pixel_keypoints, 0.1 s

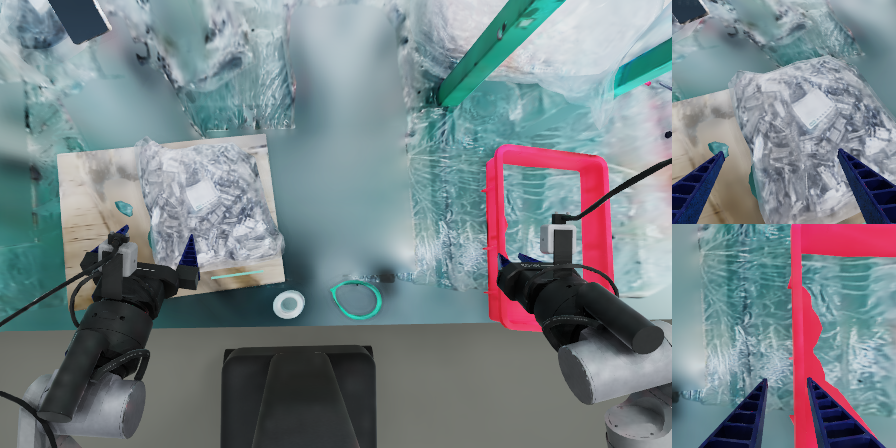R 306 57 754, -9 -41 91, 99 0 10, 36. L -294 18 713, 5 -75 66, 98 15 10, 103. Camera 849, 10 -8 -99

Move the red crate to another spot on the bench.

R715602499664546500691547500
